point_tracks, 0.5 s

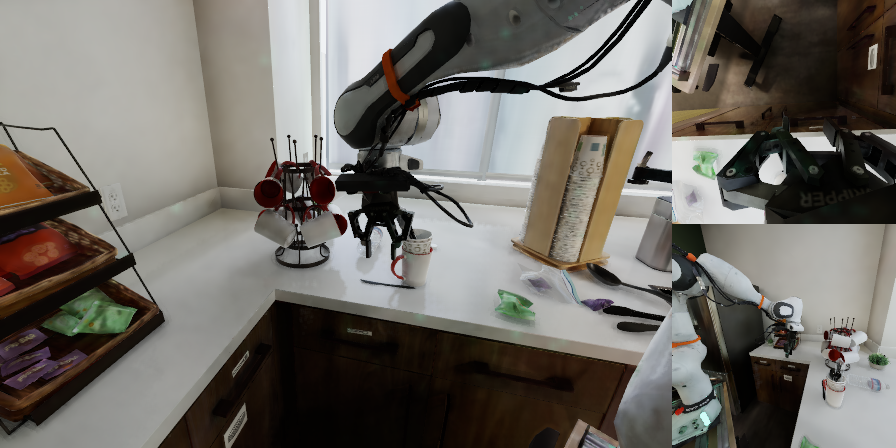R 97 64 693, 5 98 21, -92 -3 38, 50. Camera 520, 0 -93 -36
0: (380.0, 198.0, 0.668)
1: (397.6, 255.0, 0.680)
2: (365.4, 252.7, 0.706)

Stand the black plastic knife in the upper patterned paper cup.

0: (382.3, 200.9, 0.801)
1: (384.2, 250.5, 0.810)
2: (374.9, 242.1, 0.865)
